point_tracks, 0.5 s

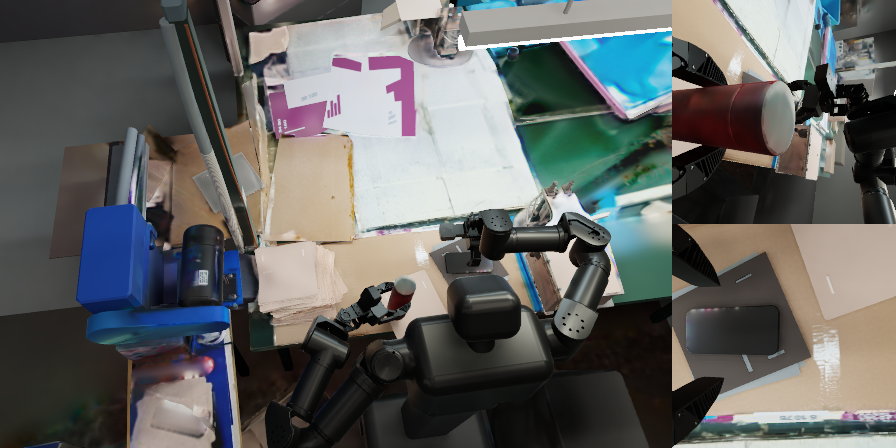R 444 98 1794, 0 48 88, -5 -88 48, 94. L 203 220 1624, 81 -25 53, 51 75 -42, 65. Camera 1715, 0 -48 -88
0: (475.3, 236.7, 1.689)
1: (470.0, 268.4, 1.767)
2: (464.3, 237.9, 1.822)
10: (372.1, 309.0, 1.560)
11: (410.1, 307.2, 1.606)
12: (394.6, 284.8, 1.641)

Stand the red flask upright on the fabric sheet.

0: (475.3, 236.7, 1.689)
1: (470.0, 268.3, 1.767)
2: (464.3, 237.9, 1.821)
10: (388.3, 298.1, 1.607)
11: (424.6, 298.2, 1.650)
12: (413.8, 279.3, 1.680)
